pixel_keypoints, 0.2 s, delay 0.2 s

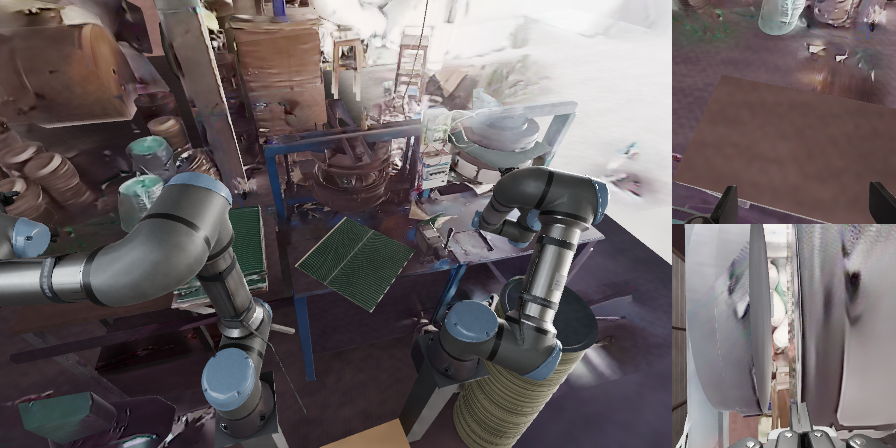R 695 -226 1331, -6 -69 72, 0 72 69, 2. L -812 57 859, -27 24 93, 88 -33 34, 88. Camera 1013, 0 -72 -69

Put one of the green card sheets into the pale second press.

R678446500666414495663426504 L189516523241521519195538523
